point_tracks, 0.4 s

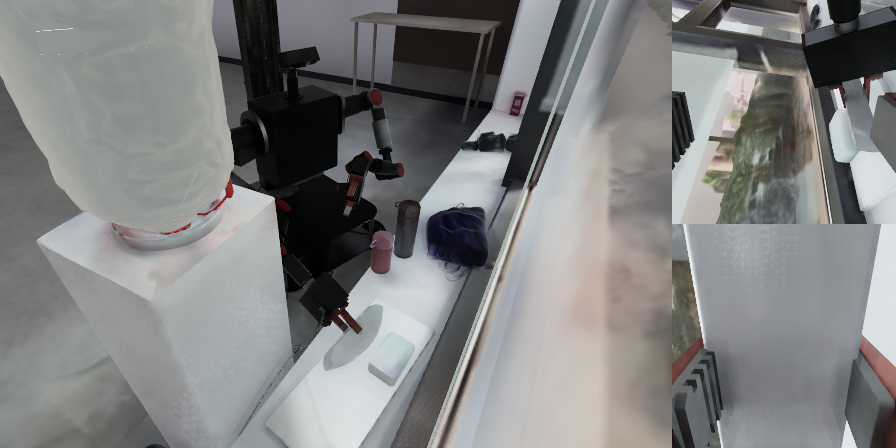R 44 278 936, 69 70 -15, -37 53 76, 36. L 39 -64 1097, -25 61 -75, -13 75 65, 69. Camera 1239, 0 -80 -60
0: (321.4, 296.7, 0.954)
1: (357.5, 327.2, 0.915)
2: (348.8, 333.7, 0.957)
10: (357.0, 182.5, 1.187)
11: (346.5, 214.3, 1.126)
12: (351.1, 191.3, 1.068)

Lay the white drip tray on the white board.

0: (321.7, 297.3, 0.955)
1: (359.6, 326.4, 0.908)
2: (347.7, 335.3, 0.966)
10: (357.0, 182.5, 1.187)
11: (346.5, 214.4, 1.127)
12: (351.1, 191.3, 1.068)
